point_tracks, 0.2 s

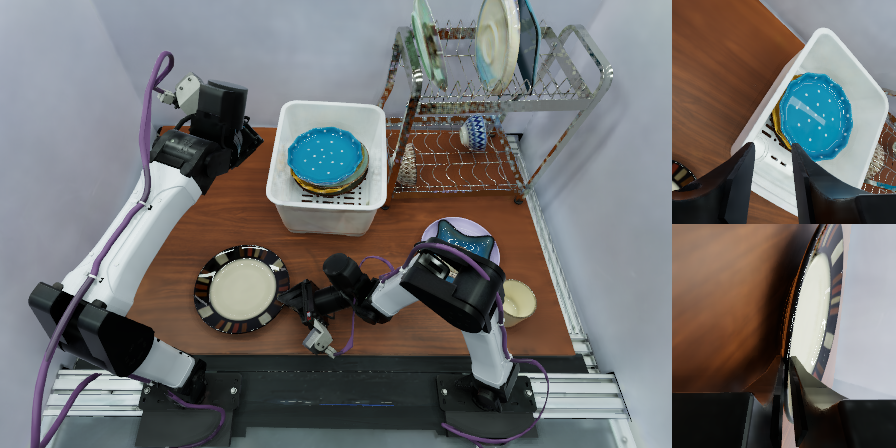R -122 179 881, -91 35 23, -39 -55 -73, 5. L -182 -162 746, -17 -42 89, 75 -64 -16, 30. Camera 875, 2 -52 -85
0: (330.3, 285.0, 0.854)
1: (286.3, 303.1, 0.891)
2: (280.9, 298.7, 0.872)
10: (240.0, 157.6, 0.639)
11: (252.9, 133.2, 0.742)
12: (234.7, 150.3, 0.750)

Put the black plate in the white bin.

0: (331.5, 283.0, 0.848)
1: (285.9, 299.7, 0.882)
2: (281.8, 296.1, 0.867)
10: (239.9, 157.5, 0.638)
11: (252.8, 133.2, 0.742)
12: (234.7, 150.3, 0.750)
